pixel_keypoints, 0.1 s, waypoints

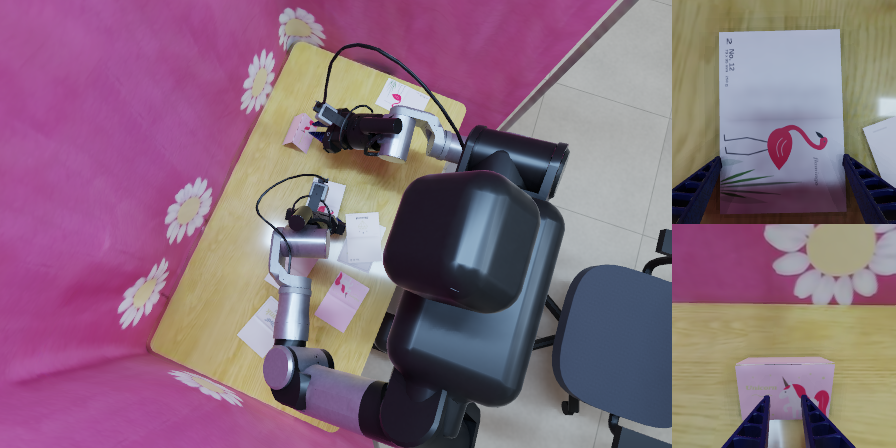R -62 -261 1162, -77 -20 60, 36 -92 16, 24. L -44 -27 1189, 14 -28 95, 96 26 -6, 93. Camera 1193, -1 -17 -99

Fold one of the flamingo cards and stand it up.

R512362499475367500480349499 L475500481502490483465475483
